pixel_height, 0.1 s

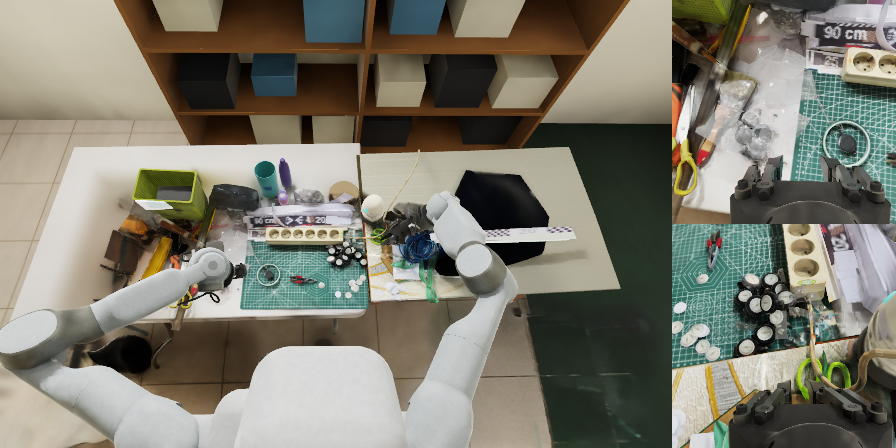R 186 1245 542, -50 87 -1, 7 5 100, 20. L -303 1136 385, -5 95 31, 99 0 14, 43. Camera 1292, 1 90 44, 100 -1 0

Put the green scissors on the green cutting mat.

R379244032500500500497 L236273156500500500501
